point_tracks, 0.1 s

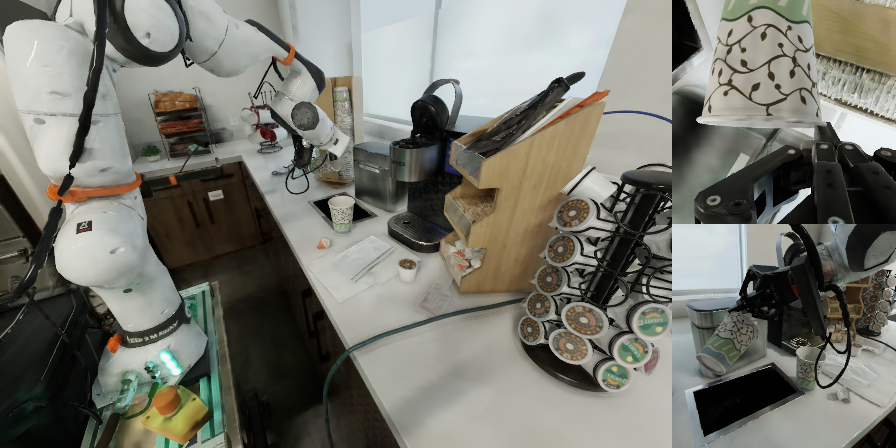R -4 -283 1000, 22 -5 97, -20 -98 -1, 1. Camera 483, -8 -87 -49
0: (326.7, 138.9, 0.883)
1: (335.6, 149.9, 1.000)
2: (334.4, 144.3, 1.000)

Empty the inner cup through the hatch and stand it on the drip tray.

0: (316.4, 136.4, 0.829)
1: (328.1, 147.4, 0.945)
2: (324.2, 143.4, 0.947)
